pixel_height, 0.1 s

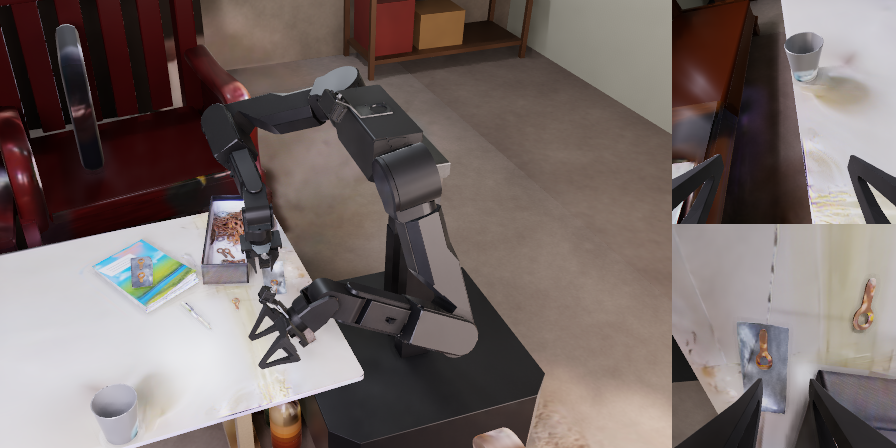R -187 1141 1468, 2 100 1, -98 3 -18, 36. L -155 1031 1058, -78 53 -33, -30 15 94, 99. Base. Camera 1214, 0 56 83, 100 0 0

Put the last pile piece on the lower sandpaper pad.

R253273076498500501501 L259349183500500500500 B500500500
